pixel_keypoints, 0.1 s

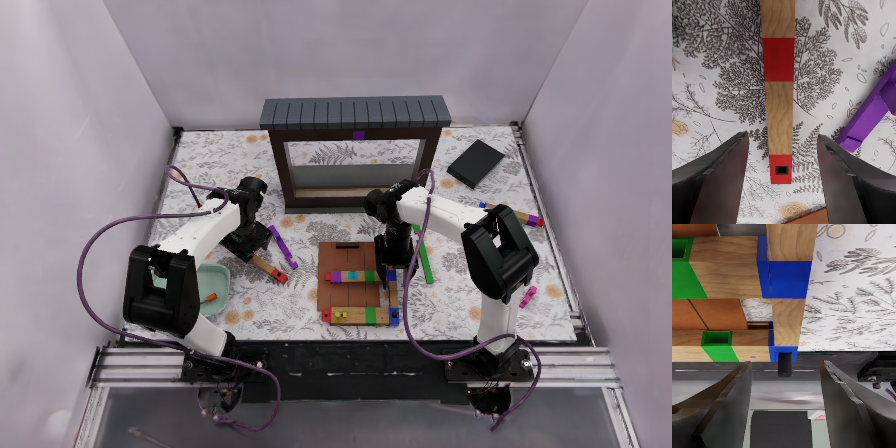R 143 142 944, 2 72 70, 100 0 -2, 45. L -207 74 988, -19 37 91, 57 -71 40, 46. Camera 949, -2 -51 -86

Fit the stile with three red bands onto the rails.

R562537500543586500573586500 L420520500427531498412555502
